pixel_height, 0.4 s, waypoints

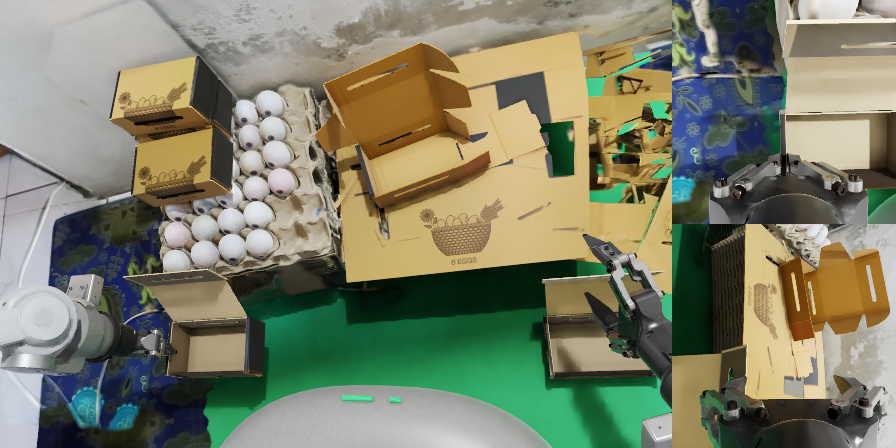R 75 739 198, -39 47 79, 0 -86 51, 96. L -577 857 142, 0 100 2, 100 0 -1, 6. Camera 1006, -30 89 35, 95 32 0

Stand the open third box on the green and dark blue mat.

R587267268500500500501 L144363101499500501497
